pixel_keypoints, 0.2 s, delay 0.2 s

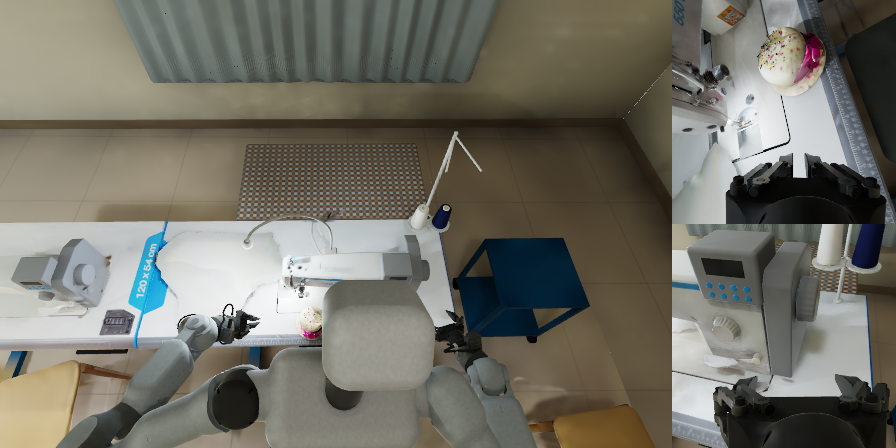R 334 307 1273, -24 -31 92, 96 -23 17, 89. L -274 341 1327, 43 11 90, -20 98 -2, 15. Camera 1414, 2 -53 -85

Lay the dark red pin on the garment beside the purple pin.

L416658501440654497440639499
